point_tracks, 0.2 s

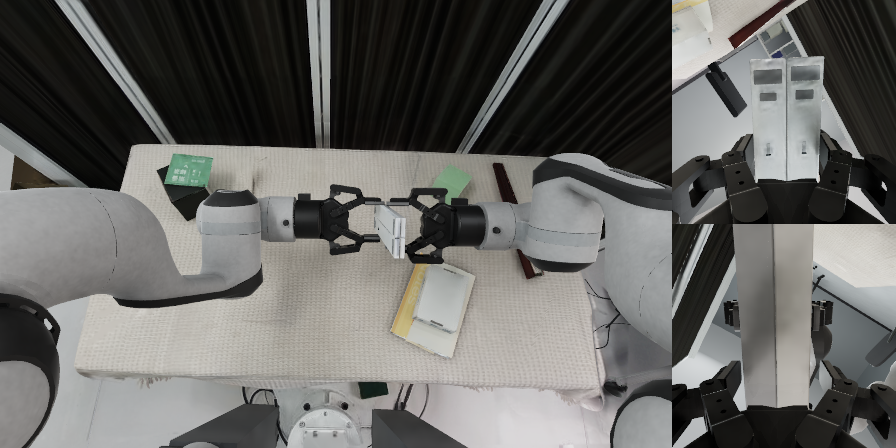R 102 2 648, -100 -1 -2, -1 99 15, 70. L 77 -8 693, 100 1 1, 1 -99 -15, 56. Camera 863, 2 -36 -93
0: (458.3, 225.9, 0.650)
1: (393.1, 200.6, 0.641)
2: (391.4, 249.6, 0.654)
10: (313.9, 219.5, 0.692)
11: (376.6, 200.4, 0.687)
12: (375.6, 239.2, 0.699)

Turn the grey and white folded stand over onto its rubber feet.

0: (458.2, 226.0, 0.651)
1: (392.7, 212.2, 0.645)
2: (391.8, 238.5, 0.652)
10: (313.8, 219.7, 0.692)
11: (376.2, 211.0, 0.691)
12: (375.7, 229.3, 0.696)
